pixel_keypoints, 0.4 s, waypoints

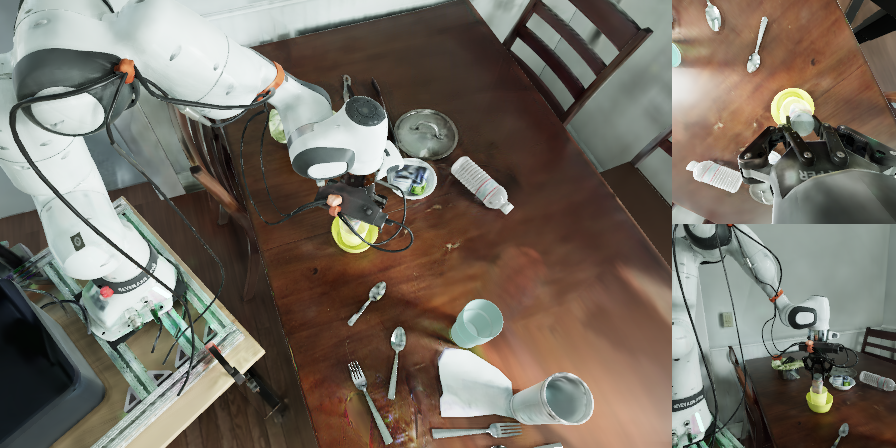R 43 -26 1046, -2 48 88, -94 -32 15, 42. Camera 1066, 2 -46 -89

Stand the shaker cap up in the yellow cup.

R525455540526496540518491534
